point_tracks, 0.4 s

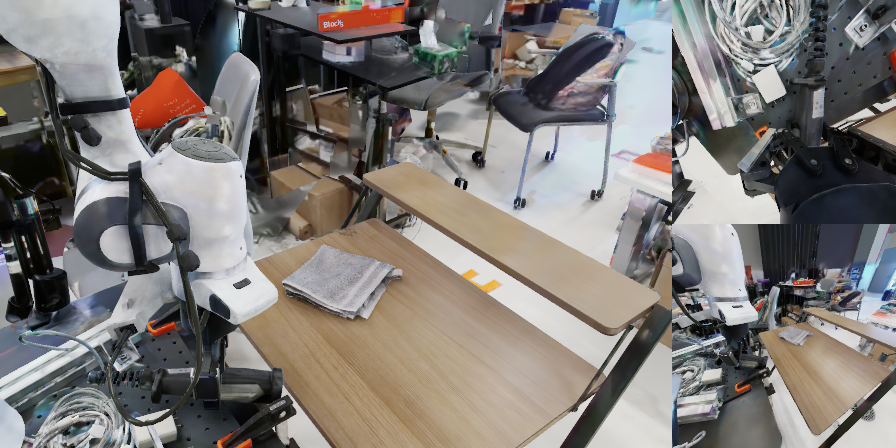R -165 222 730, -8 88 47, -10 -48 87, 51. Camera 686, 0 -85 -53
0: (212.2, 317.3, 0.673)
1: (211.9, 407.9, 0.699)
2: (216.9, 368.8, 0.761)

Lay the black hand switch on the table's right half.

0: (234.6, 255.9, 0.636)
1: (231.8, 341.4, 0.682)
2: (236.8, 325.2, 0.709)
